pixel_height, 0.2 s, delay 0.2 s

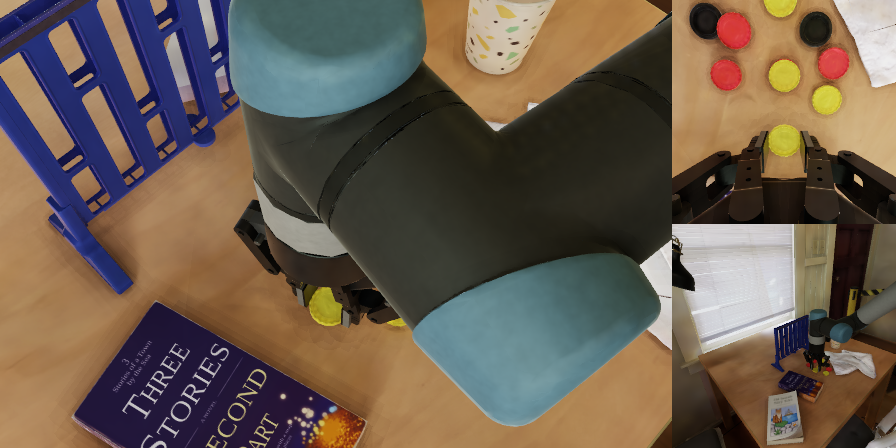R -2 485 183, 1 100 -1, 89 -1 -45, 29. Camera 536, 1 89 45, 100 -1 0

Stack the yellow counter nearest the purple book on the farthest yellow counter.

R407284054500491500472
